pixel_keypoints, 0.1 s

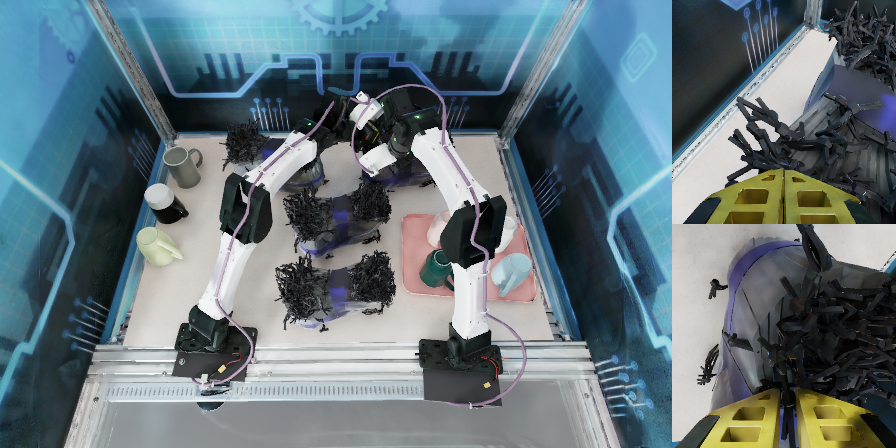R 154 -186 992, -1 5 100, -54 -84 3, 7. L 105 -255 1023, 74 -14 65, 52 74 -42, 0. Camera 963, 0 -50 -86

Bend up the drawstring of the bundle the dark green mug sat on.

R557381494558402493553393494 L506363499540369501536362501
